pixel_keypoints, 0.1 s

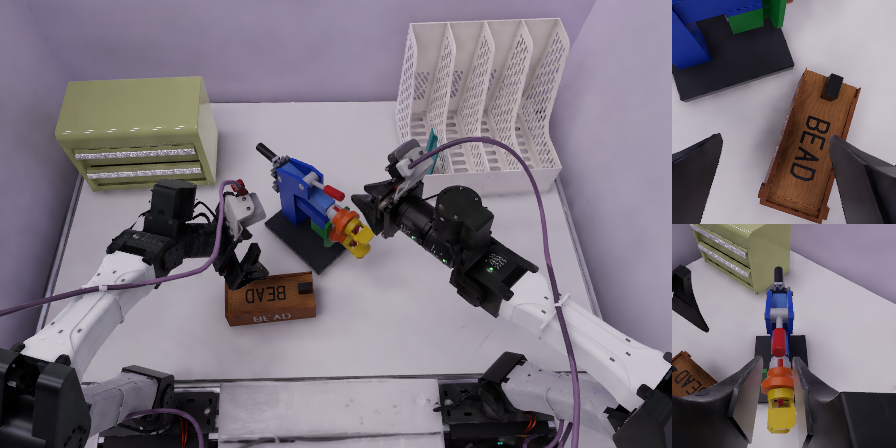R 44 -50 798, -69 -57 44, 72 -60 36, 26. L -148 52 901, 75 1 66, 44 73 -52, 86. Camera 952, 2 -51 -86

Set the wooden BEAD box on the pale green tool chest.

R583517500516467499538441501 L364575515430624508425537494
